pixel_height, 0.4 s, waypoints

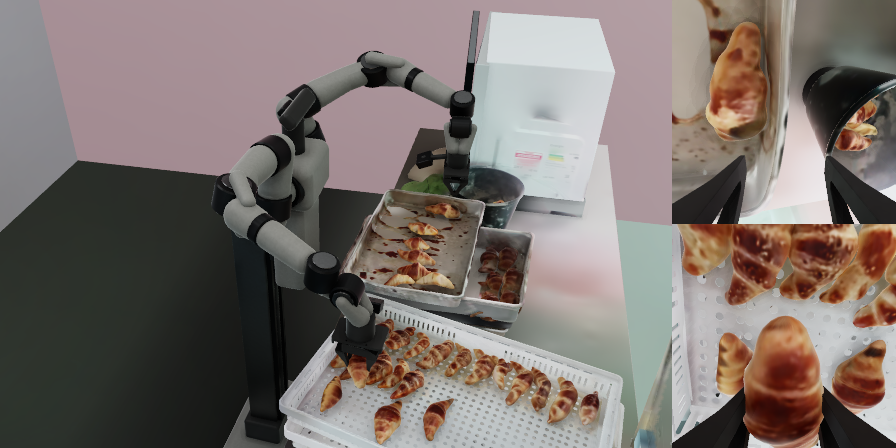R 47 1017 978, -1 100 0, 95 1 -31, 38. L 333 980 1625, 6 97 25, 17 -26 95, 49. Base. Camera 1318, 0 56 83, 100 0 0

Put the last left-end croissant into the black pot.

R357378289500509500498 L453189332504508503501 B500500500
